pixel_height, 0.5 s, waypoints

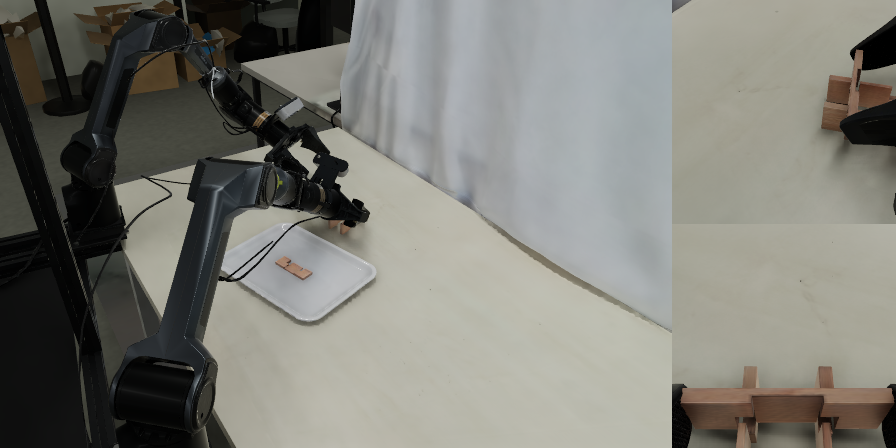R 28 620 1002, 54 56 62, 76 -1 -65, 74. L -50 565 1113, 79 46 -40, -47 5 -88, 88. Camera 656, 0 55 84, 100 0 0

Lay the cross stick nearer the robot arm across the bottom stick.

R349198061501500500460 L313161091500500500501
